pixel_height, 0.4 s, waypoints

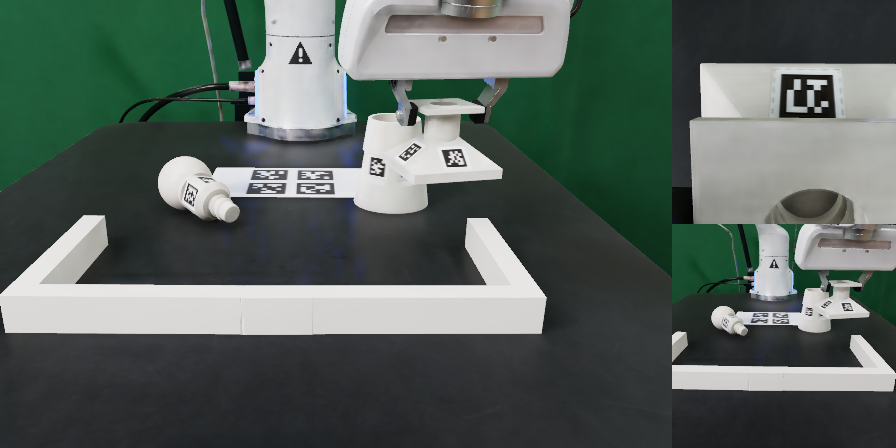R 101 106 591, -6 98 19, 97 1 25, 55. Camera 240, 1 35 94, 100 -2 0

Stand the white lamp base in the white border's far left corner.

R442173103502523501459
